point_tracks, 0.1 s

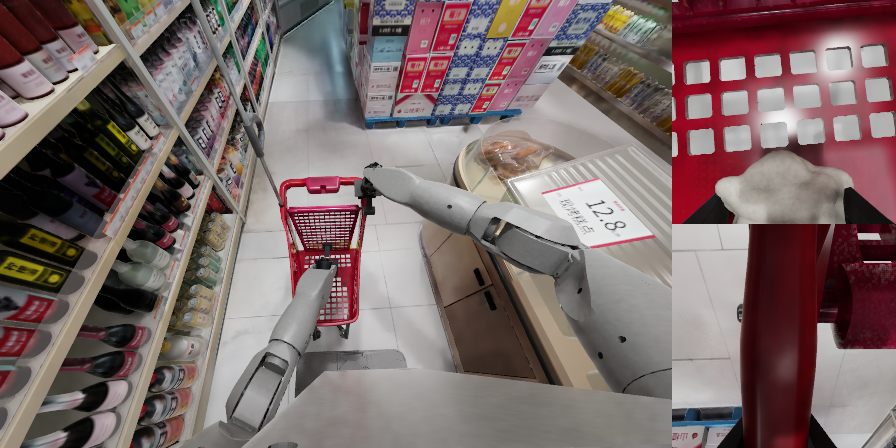R 120 -124 909, -2 16 99, -100 2 -2, 24. L -38 199 1026, 3 14 99, 100 4 -4, 53. Base. Camera 1414, -1 -53 -85
0: (369.2, 185.1, 0.791)
1: (369.6, 194.6, 0.909)
2: (359.2, 194.7, 0.909)
10: (325.9, 267.1, 0.907)
11: (335.6, 266.1, 1.025)
12: (320.3, 265.3, 1.028)
base: (0.000, 0.000, 0.000)

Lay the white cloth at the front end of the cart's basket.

0: (369.2, 185.1, 0.791)
1: (368.4, 194.6, 0.909)
2: (360.4, 194.7, 0.909)
10: (325.6, 268.5, 0.897)
11: (334.9, 267.5, 1.014)
12: (320.5, 266.9, 1.016)
base: (0.000, 0.000, 0.001)
